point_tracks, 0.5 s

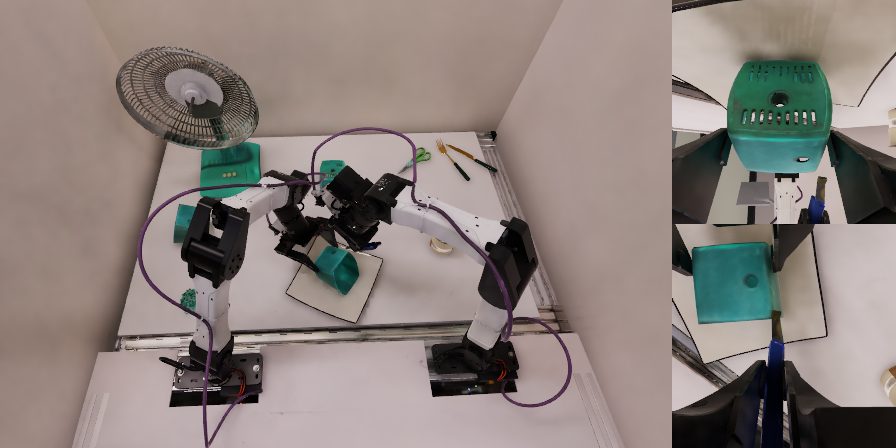R 47 47 920, -27 31 91, 59 -69 41, 13. L -35 84 997, 39 70 60, 56 -69 46, 77. Camera 964, 0 -55 -84
0: (373.1, 228.8, 0.811)
1: (351.4, 248.2, 0.913)
2: (359.1, 238.6, 0.927)
10: (303.1, 223.8, 0.926)
11: (333.3, 242.6, 1.019)
12: (312.1, 269.5, 0.975)

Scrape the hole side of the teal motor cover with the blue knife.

0: (368.0, 229.6, 0.819)
1: (346.8, 246.5, 0.923)
2: (351.7, 240.9, 0.932)
10: (303.1, 223.8, 0.926)
11: (330.8, 245.6, 1.014)
12: (314.6, 266.2, 0.980)
